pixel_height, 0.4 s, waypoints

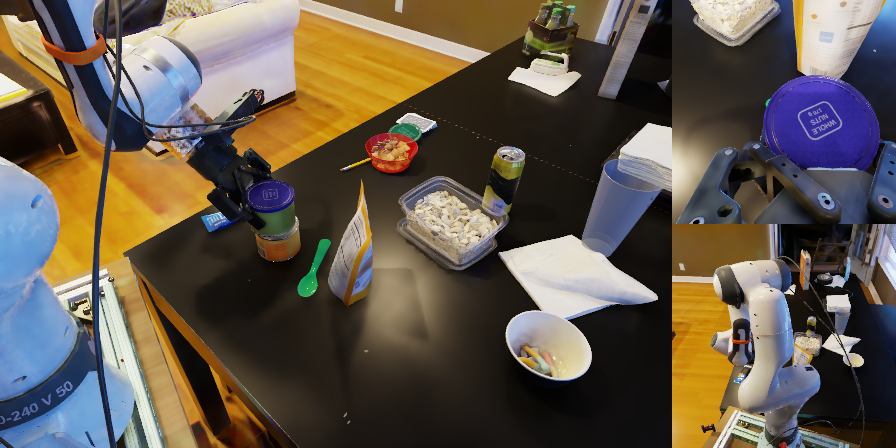R -124 518 619, 66 72 -20, -27 -2 -96, 84. Camera 623, -1 67 75, 100 1 0

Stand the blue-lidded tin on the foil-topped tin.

R273206106502500498460
